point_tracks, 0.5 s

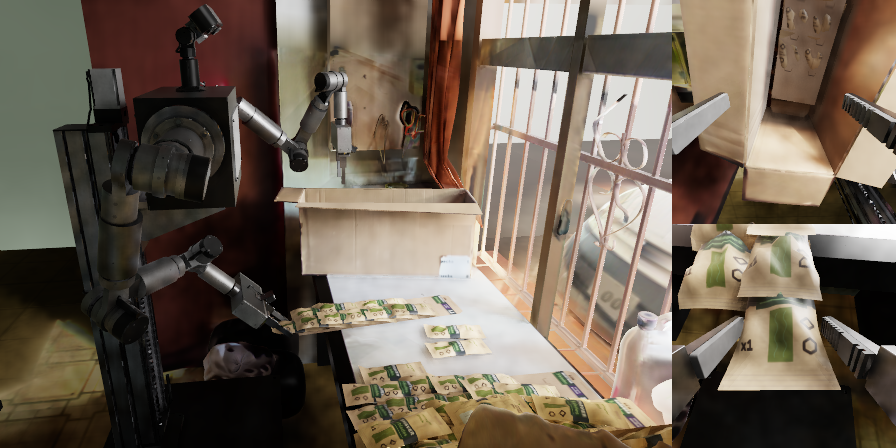R -133 273 1296, 69 60 40, 24 33 -91, 62. L 17 -157 1613, 1 94 33, 13 33 -94, 92. Camera 717, 0 -94 -34
0: (251.7, 302.4, 1.248)
1: (283.8, 318.4, 1.333)
2: (288.3, 334.6, 1.258)
10: (340.8, 140.5, 1.573)
11: (343.6, 180.8, 1.560)
12: (338.9, 172.8, 1.665)

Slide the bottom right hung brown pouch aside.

0: (252.5, 303.8, 1.249)
1: (285.2, 321.2, 1.326)
2: (288.8, 334.1, 1.267)
